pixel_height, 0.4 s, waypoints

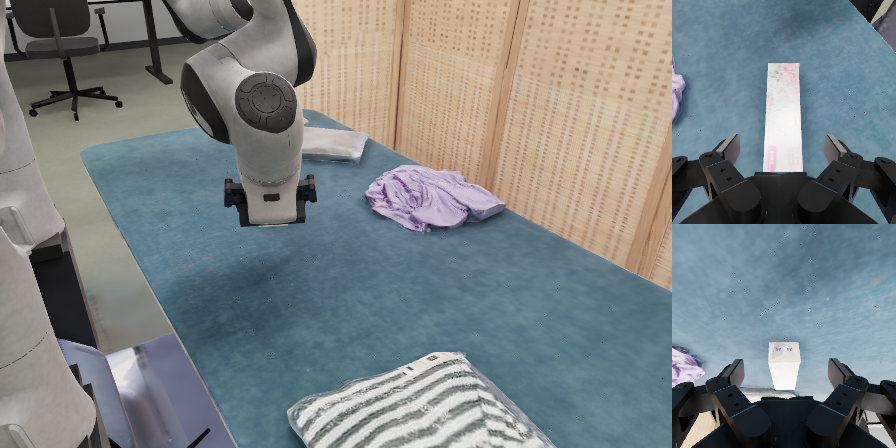R -109 418 799, -10 75 66, -99 -1 -14, 84. L -145 394 1065, 9 83 -55, -99 2 -14, 85. Camera 517, 0 49 87, 100 0 0

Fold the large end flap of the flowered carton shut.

R272207100500500500501 L266140118501500503501
